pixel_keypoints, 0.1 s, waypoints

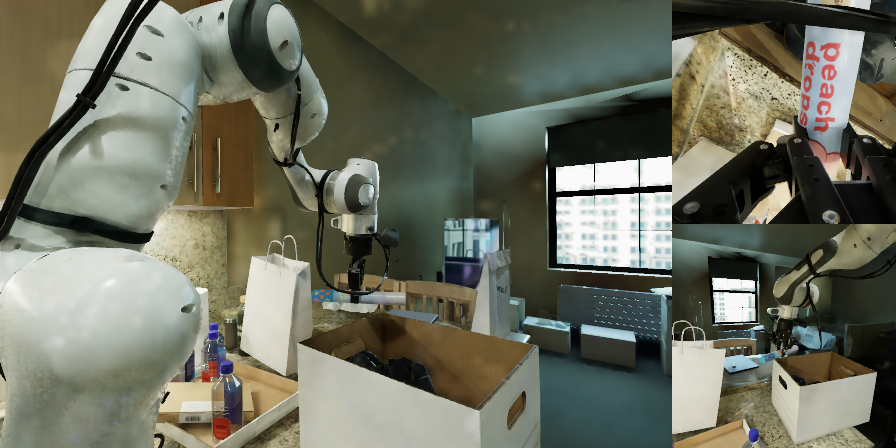R 51 187 868, -4 99 13, -20 12 -97, 26. Camera 510, -1 -100 0

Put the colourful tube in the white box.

R530535451527605440526609468
